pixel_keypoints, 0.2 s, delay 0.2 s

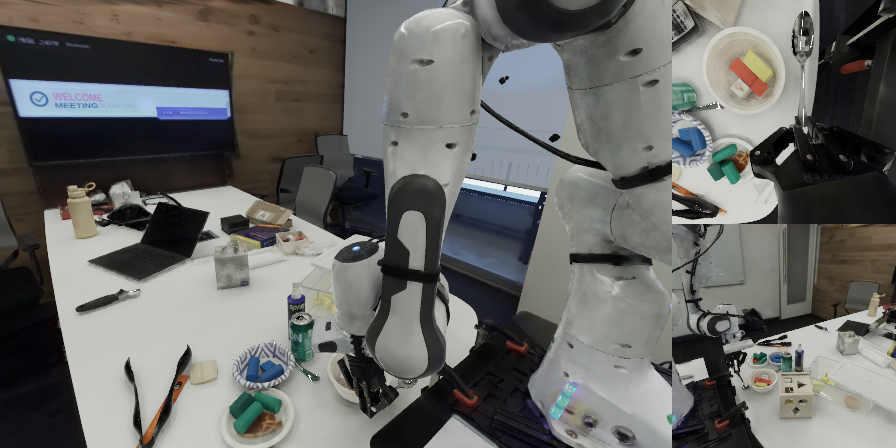R 63 353 633, 9 91 41, 67 24 -70, 18. Camera 640, 2 -94 -33

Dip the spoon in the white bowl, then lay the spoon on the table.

R522736531524789528532800549
